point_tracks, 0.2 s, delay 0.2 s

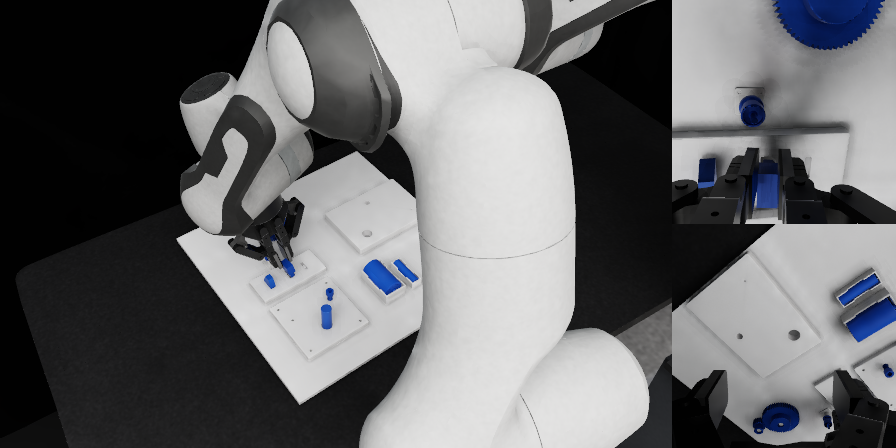R 131 -131 1035, -28 65 71, -5 73 -68, 60. L -89 49 1107, 23 67 70, 79 -55 26, 11. Camera 884, -2 -69 -73
0: (456.5, 70.7, 0.950)
1: (423.4, 119.0, 1.062)
2: (425.3, 153.4, 1.008)
10: (256.4, 202.1, 1.022)
11: (288.1, 249.1, 1.111)
12: (271.9, 260.2, 1.102)

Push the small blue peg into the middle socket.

0: (456.7, 70.8, 0.950)
1: (423.5, 119.1, 1.062)
2: (425.3, 153.5, 1.008)
10: (255.8, 203.7, 1.030)
11: (282.7, 253.0, 1.117)
12: (272.4, 259.9, 1.111)
